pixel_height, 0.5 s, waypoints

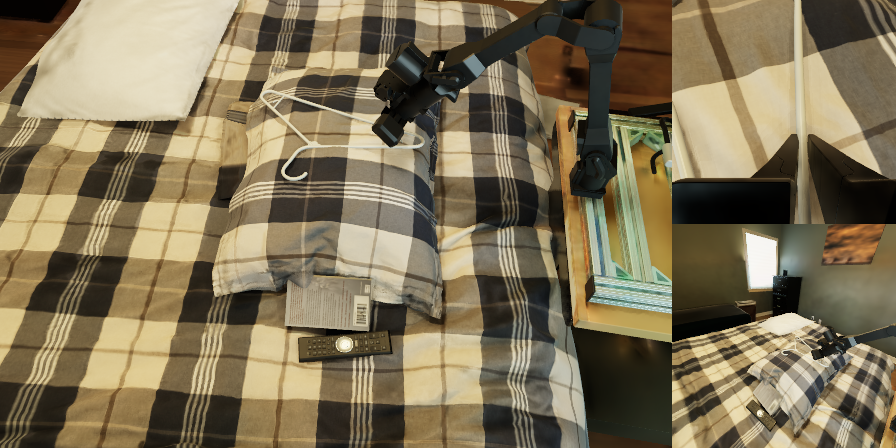R 104 873 925, -52 81 27, 46 0 89, 5. Camera 1084, 0 80 60, 100 0 0

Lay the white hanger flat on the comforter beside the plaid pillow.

R390089266501503501495
